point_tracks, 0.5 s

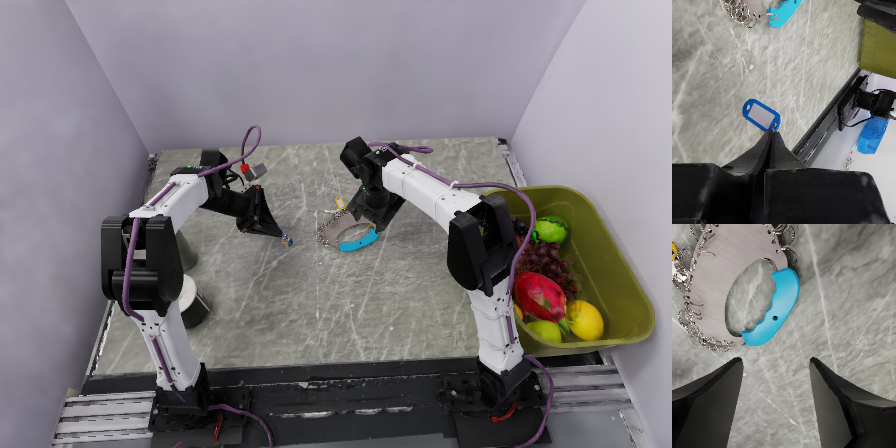R 83 -6 939, 12 30 95, 81 52 -27, 54. L -141 15 902, 79 25 56, 61 -31 -73, 2. Camera 881, -2 -57 -82
0: (367.4, 204.9, 0.825)
1: (357.1, 214.0, 0.949)
2: (381.9, 229.5, 0.929)
10: (229.4, 217.6, 0.834)
11: (279.4, 229.1, 0.894)
12: (274.8, 231.8, 0.910)

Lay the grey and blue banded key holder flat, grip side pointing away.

0: (360.8, 201.7, 0.844)
1: (360.7, 214.5, 0.967)
2: (376.8, 235.9, 0.930)
10: (230.1, 217.6, 0.838)
11: (279.5, 229.3, 0.898)
12: (275.3, 231.7, 0.913)
